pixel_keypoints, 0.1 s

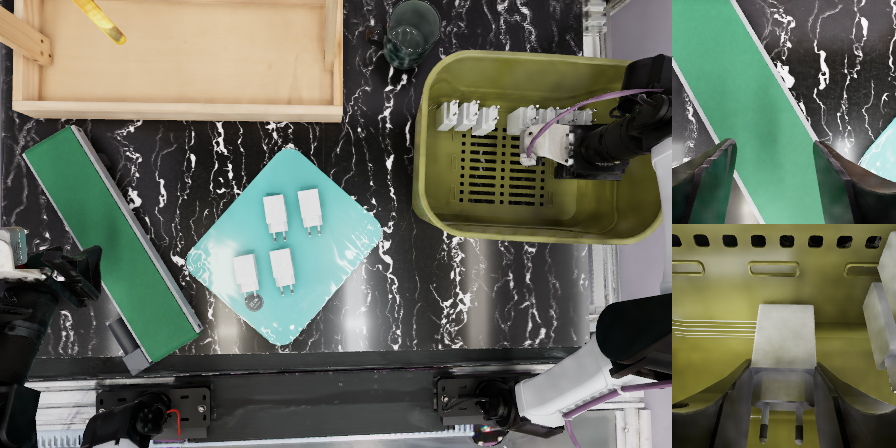R 443 -111 686, 5 4 100, 4 -100 4, 36. L -375 39 558, -4 -80 60, 100 -2 4, 51. Camera 741, 4 -1 -100

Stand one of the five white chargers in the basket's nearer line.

R799380500750423501750385499 L205661500265540500215542500
